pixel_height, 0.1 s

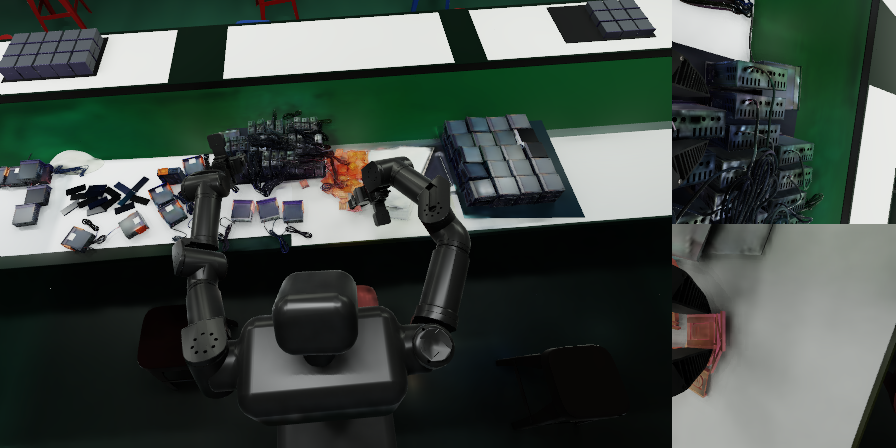R 50 1217 740, -26 93 24, -92 -16 -35, 27. L -397 1141 902, -3 62 78, 99 -11 13, 37. Camera 1232, -2 88 48, 100 2 0

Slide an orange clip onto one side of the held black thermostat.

R357204015500500500473 L237162076498499499499
